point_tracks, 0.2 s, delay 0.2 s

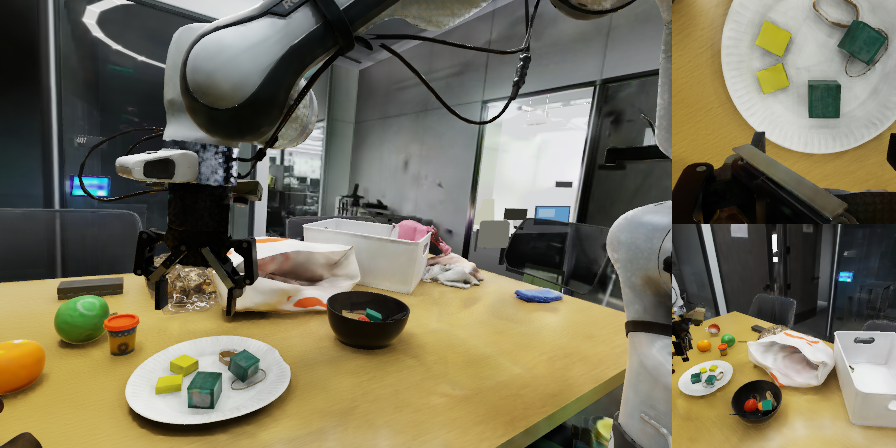R -185 116 447, -10 99 13, 100 10 2, 88. Camera 320, 7 -99 -13
0: (199.8, 222.3, 0.431)
1: (154.8, 308.1, 0.446)
2: (236.8, 315.5, 0.448)

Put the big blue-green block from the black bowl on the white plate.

0: (198.1, 222.3, 0.429)
1: (155.0, 309.9, 0.443)
2: (237.5, 315.4, 0.445)
